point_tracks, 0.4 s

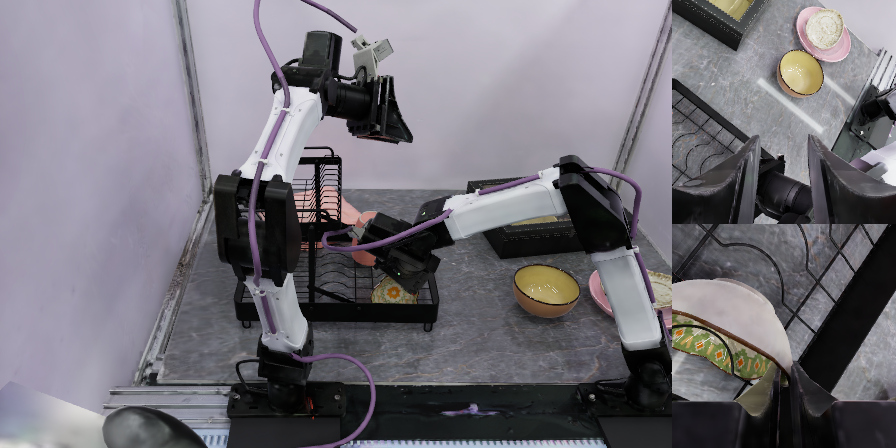R 153 119 1113, -3 23 97, 65 -73 20, 6. L 112 -157 968, 85 7 52, 51 9 -85, 30. Camera 790, 0 -83 -55
0: (423.2, 274.6, 0.996)
1: (408.0, 288.0, 1.110)
2: (416.1, 278.3, 1.115)
10: (341.9, 122.9, 0.905)
11: (408.9, 133.4, 0.946)
12: (391.3, 134.8, 0.989)

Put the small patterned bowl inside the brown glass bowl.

0: (424.2, 279.9, 0.988)
1: (409.0, 283.2, 1.107)
2: (415.4, 275.7, 1.109)
10: (341.9, 122.9, 0.906)
11: (408.8, 133.4, 0.946)
12: (391.4, 134.8, 0.989)
